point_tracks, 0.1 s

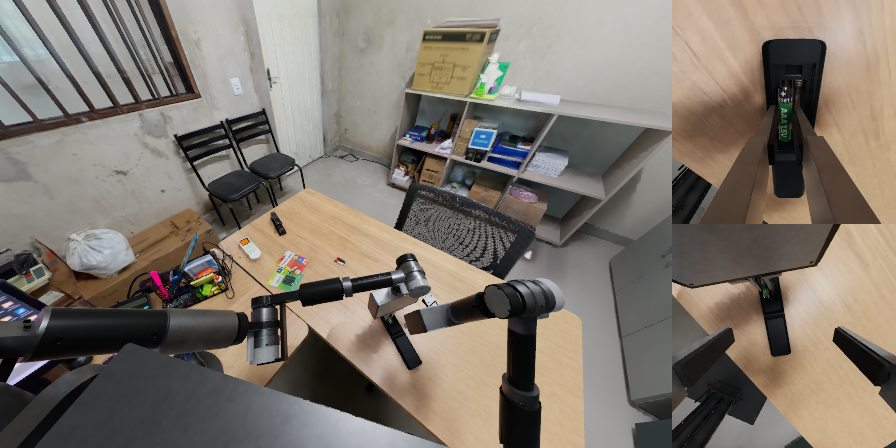R 233 263 587, -7 50 86, 98 -14 16, 82. L 176 309 734, 1 74 68, 93 -25 26, 10. Base. Head 14 43. Camera 766, 0 -73 -68
0: (444.9, 315.9, 0.483)
1: (405.0, 326.0, 0.579)
2: (439.7, 318.0, 0.595)
10: (394.6, 297.9, 0.652)
11: (392.3, 314.4, 0.737)
12: (384.6, 317.5, 0.730)
base: (0.000, 0.000, 0.000)
head: (0.251, 0.749)

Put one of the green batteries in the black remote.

0: (445.0, 315.8, 0.483)
1: (405.0, 325.8, 0.579)
2: (439.7, 317.9, 0.595)
10: (394.3, 298.1, 0.656)
11: (391.5, 314.8, 0.740)
12: (384.9, 317.5, 0.734)
